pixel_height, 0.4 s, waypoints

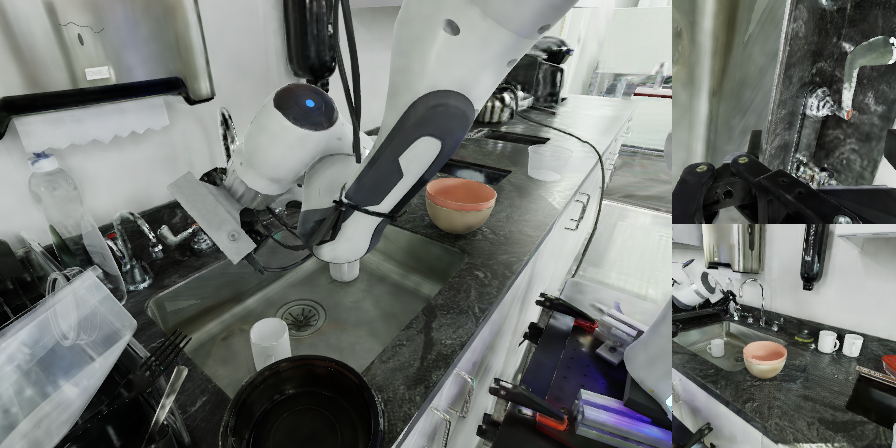R -215 319 561, -54 70 47, -63 -70 33, 86. Camera 570, -1 49 87, 100 3 0

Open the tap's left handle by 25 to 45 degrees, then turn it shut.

R205223262510499512501
